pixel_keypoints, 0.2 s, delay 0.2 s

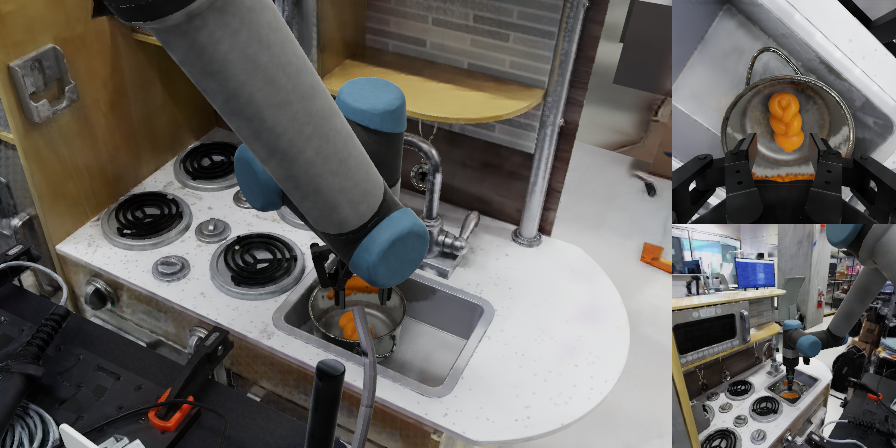R 35 93 963, -1 77 63, -99 8 -13, 47. Camera 701, 0 -77 -63

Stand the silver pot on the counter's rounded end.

R556476476575587473526584484
